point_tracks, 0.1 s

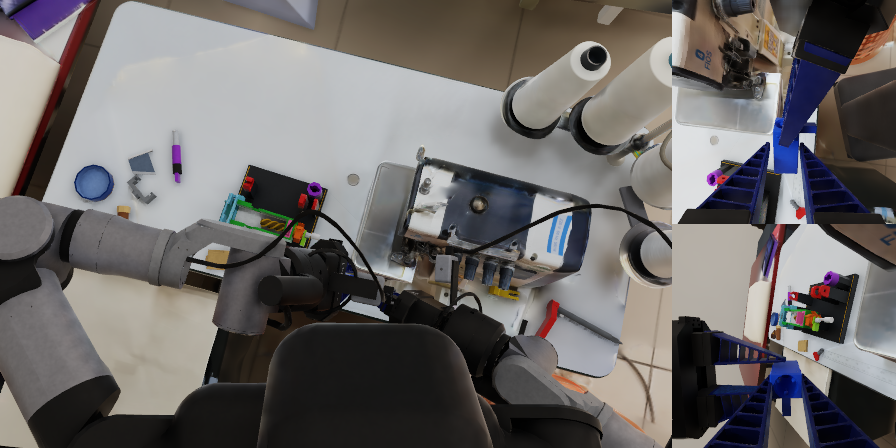R 44 98 954, -78 -45 44, 44 10 89, 29. L 22 94 954, 50 11 86, -17 98 -3, 32. Camera 1159, 0 -18 -98
0: (424.1, 321.9, 0.901)
1: (356.3, 283.5, 0.932)
2: (368.3, 283.8, 0.976)
10: (310.8, 279.3, 0.851)
11: (346.9, 297.0, 0.953)
12: (352.4, 265.8, 0.955)

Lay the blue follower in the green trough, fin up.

0: (424.9, 322.1, 0.904)
1: (361.0, 283.9, 0.947)
2: (365.9, 284.1, 0.965)
10: (310.1, 279.9, 0.850)
11: (345.7, 299.5, 0.953)
12: (351.8, 264.7, 0.955)
